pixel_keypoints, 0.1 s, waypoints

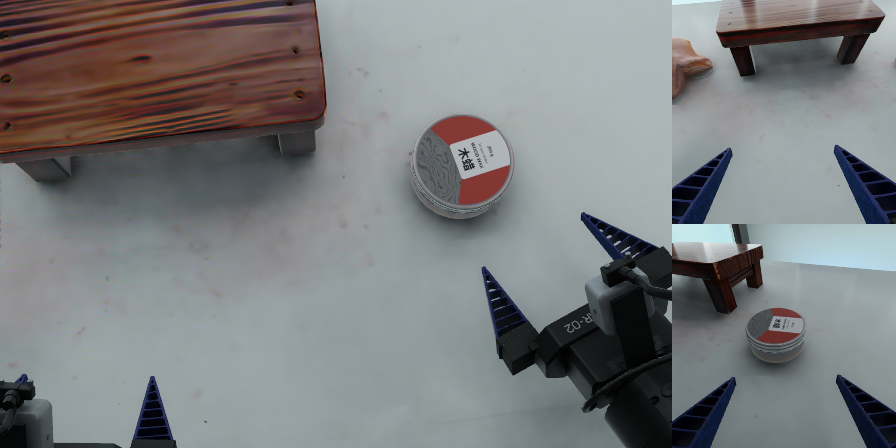R 183 22 820, -44 -70 55, 88 -46 11, 103. L -203 131 739, 2 -65 76, 100 2 -1, 103. Camera 857, 0 -24 -97

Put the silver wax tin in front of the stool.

R768664525628566516739464517
